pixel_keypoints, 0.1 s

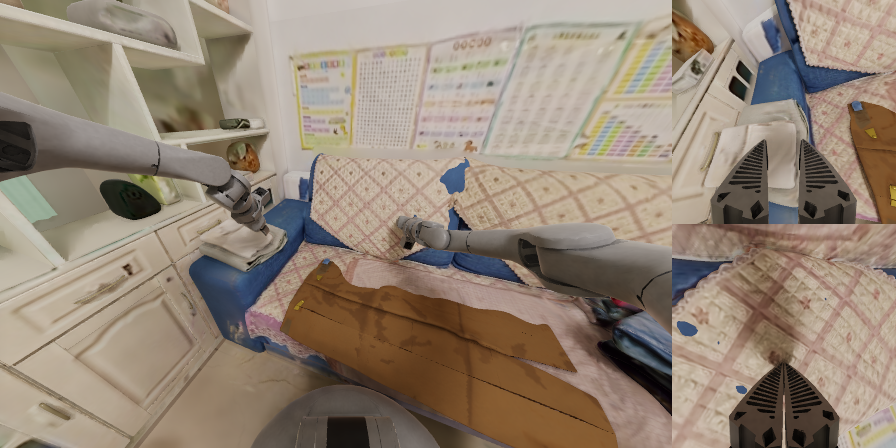R 321 -15 969, 2 -15 99, -97 -23 -1, 0. L -313 20 779, -16 32 93, 87 50 -2, 59. Base. Camera 705, 0 -87 -50

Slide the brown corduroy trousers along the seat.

R572502500566497500562496500 L417492500433515500415499500 B500500500
